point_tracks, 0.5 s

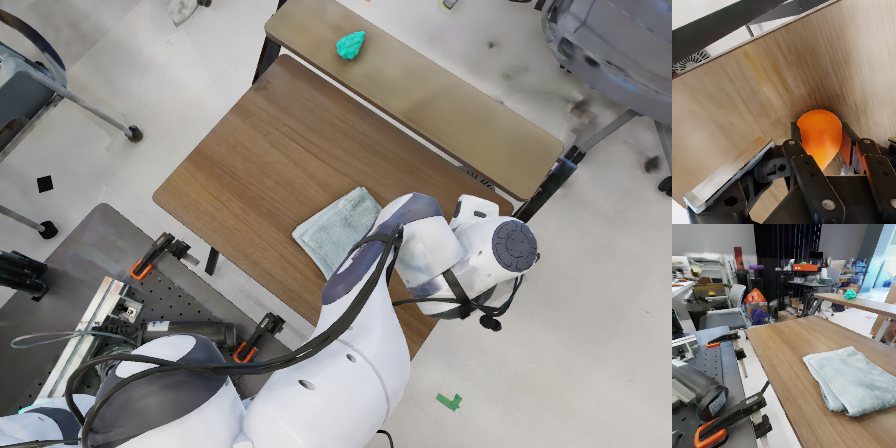R 193 57 954, -11 9 99, -87 47 -14, 36. Camera 948, 0 -28 -96
0: (453.5, 250.5, 0.836)
1: (443.8, 245.7, 0.958)
2: (420.3, 259.2, 0.950)

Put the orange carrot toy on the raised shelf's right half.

0: (463.1, 217.8, 0.758)
1: (449.2, 219.1, 0.878)
2: (438.5, 220.8, 0.878)
